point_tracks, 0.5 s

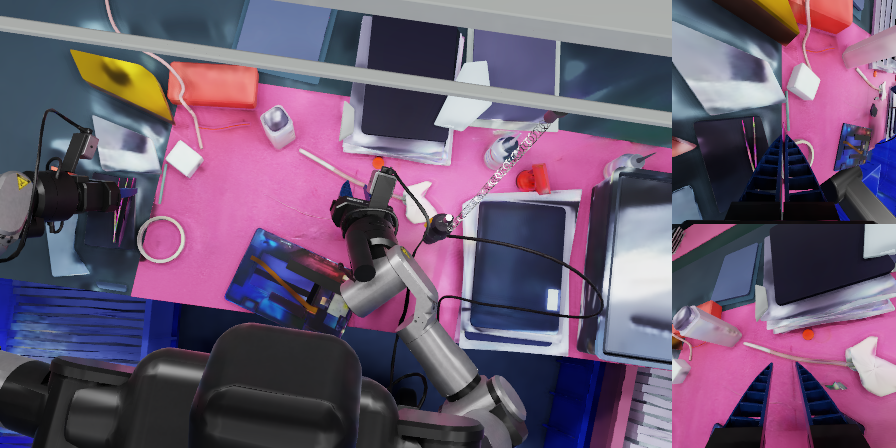R 39 -67 1369, -11 -57 81, 94 22 28, 33. L -398 -61 1375, 53 -8 84, 85 7 -53, 4. Camera 1417, 0 -14 -99
0: (365.0, 225.1, 1.272)
1: (343.4, 186.1, 1.362)
2: (368.8, 192.4, 1.377)
10: (78.3, 195.3, 1.274)
11: (134.5, 193.0, 1.369)
12: (126.1, 192.5, 1.381)

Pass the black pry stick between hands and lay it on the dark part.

0: (367.9, 219.1, 1.282)
1: (349.5, 180.5, 1.374)
2: (375.6, 185.8, 1.384)
10: (63.6, 195.4, 1.278)
11: (119.4, 192.6, 1.375)
12: (112.3, 192.3, 1.386)
